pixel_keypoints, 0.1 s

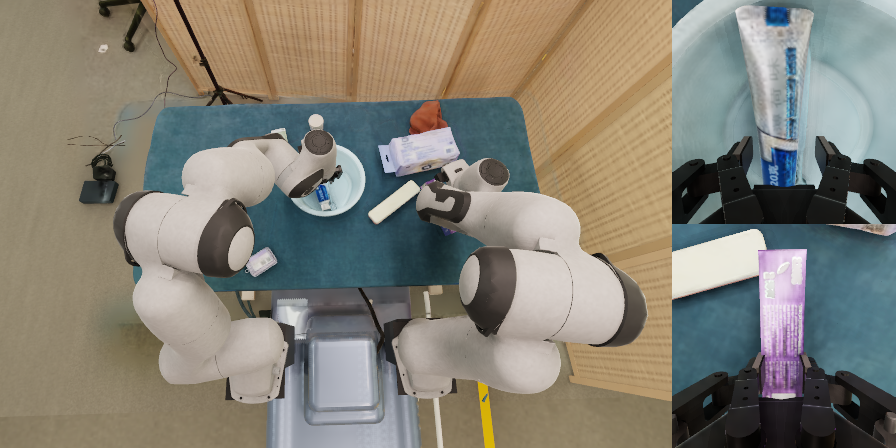R 342 -54 1103, -3 19 98, 92 -39 10, 29. L -49 -134 1154, -3 18 98, 95 -29 8, 56. Camera 1126, -1 -31 -95

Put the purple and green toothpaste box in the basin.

R613459444593465453600462451 L478415440494436446461443442
